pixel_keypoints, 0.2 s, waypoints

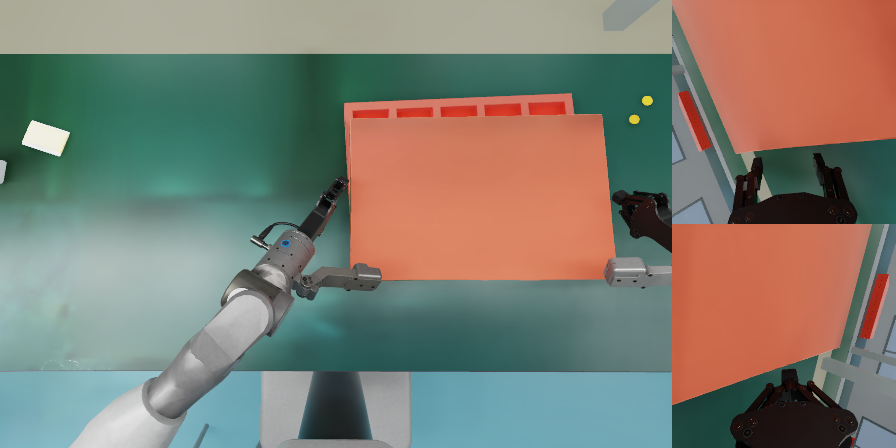R 498 -49 655, -29 -64 72, -24 -67 -70, 0. L 0 -49 659, 40 -58 71, -33 63 70, 60. Camera 735, 0 -11 -99

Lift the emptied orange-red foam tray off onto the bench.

R843527502 L472523501500472478507451524
